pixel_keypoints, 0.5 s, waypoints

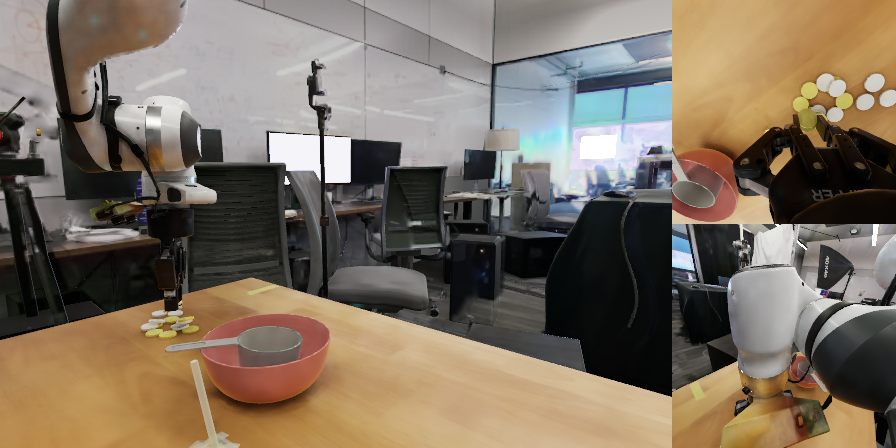R -286 136 702, 1 100 4, -20 -4 98, 27. Camera 285, -2 -99 -14

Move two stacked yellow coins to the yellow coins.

R346545429353655457348645436
